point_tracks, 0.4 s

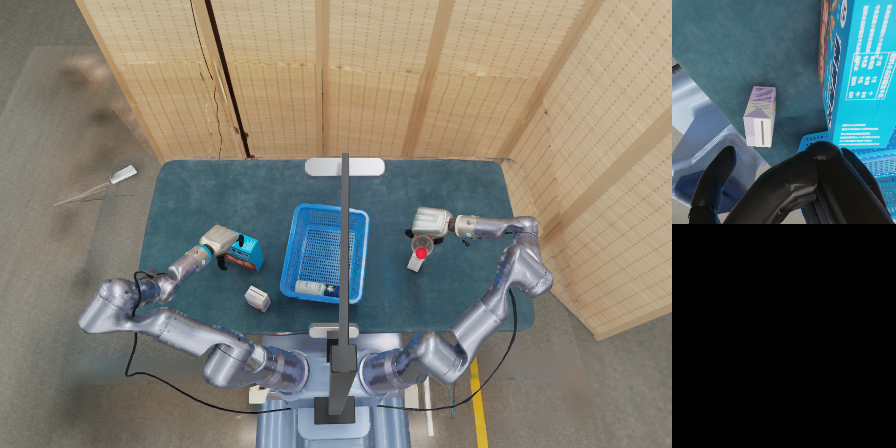R 264 45 1239, -8 73 68, -96 -25 15, 55, tips -36 86 118, -50 132 130, -45 78 79, -57 79 65, -69 78 49. L -322 101 1273, 29 63 72, 43 -76 48, 81, tips 19 78 132, 33 146 137, 36 77 86, 48 79 70, 62 79 57. Camera 1372, 2 -48 -88
0: (433.5, 209.0, 1.157)
1: (436.2, 242.2, 1.233)
2: (411.5, 235.8, 1.244)
3: (-0.036, 0.086, 0.118)
4: (-0.050, 0.132, 0.130)
5: (-0.045, 0.078, 0.079)
6: (-0.057, 0.079, 0.065)
7: (-0.069, 0.078, 0.049)
10: (212.0, 233.1, 1.186)
11: (240.6, 244.0, 1.297)
12: (222.4, 270.1, 1.248)
13: (0.019, 0.078, 0.132)
14: (0.033, 0.146, 0.137)
15: (0.036, 0.077, 0.086)
16: (0.048, 0.079, 0.070)
17: (0.062, 0.079, 0.057)

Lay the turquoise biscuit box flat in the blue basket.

0: (433.6, 209.0, 1.157)
1: (428.6, 240.2, 1.237)
2: (419.2, 237.8, 1.241)
10: (213.4, 212.2, 1.210)
11: (239.3, 221.1, 1.330)
12: (222.3, 248.5, 1.281)
13: (0.019, 0.079, 0.132)
